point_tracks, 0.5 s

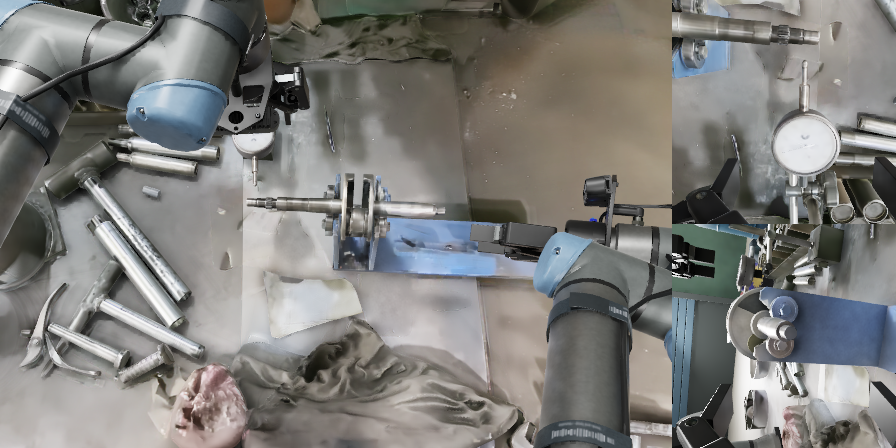R 183 19 892, -94 -10 33, 30 19 93, 88. L -109 -136 875, -1 32 95, -100 5 -3, 87. Camera 1048, 1 -31 -95
0: (568.0, 248.6, 0.853)
1: (468.6, 231.2, 0.842)
2: (477.5, 244.7, 0.942)
10: (241.1, 71.5, 0.761)
11: (211.7, 122.1, 0.873)
12: (293.6, 118.5, 0.876)

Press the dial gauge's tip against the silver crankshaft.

0: (573.6, 232.9, 0.875)
1: (481.8, 216.4, 0.846)
2: (478.6, 235.6, 0.949)
10: (241.0, 71.4, 0.761)
11: (211.5, 122.2, 0.873)
12: (293.6, 118.5, 0.876)
